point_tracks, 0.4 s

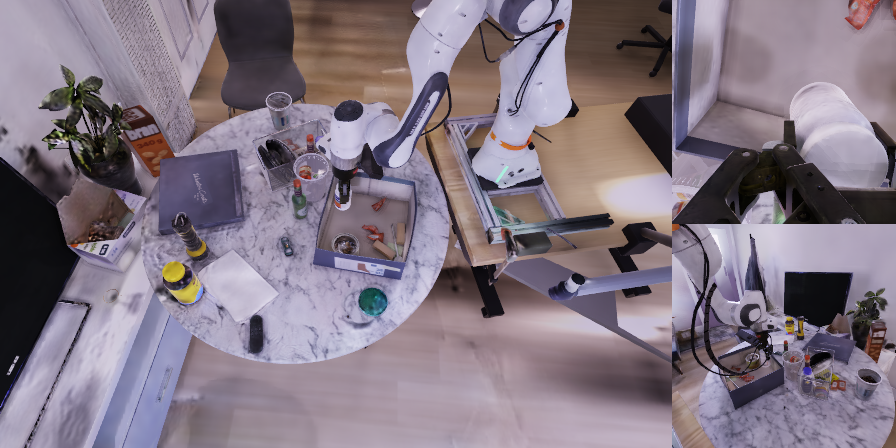R 22 -94 1238, -2 52 86, 2 86 -52, 53. Camera 1136, 0 -53 -85
0: (344.7, 169.8, 1.135)
1: (342.7, 184.7, 1.256)
2: (343.4, 203.7, 1.219)

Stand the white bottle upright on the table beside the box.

0: (354.1, 116.8, 1.094)
1: (352.0, 142.8, 1.205)
2: (352.6, 150.9, 1.187)
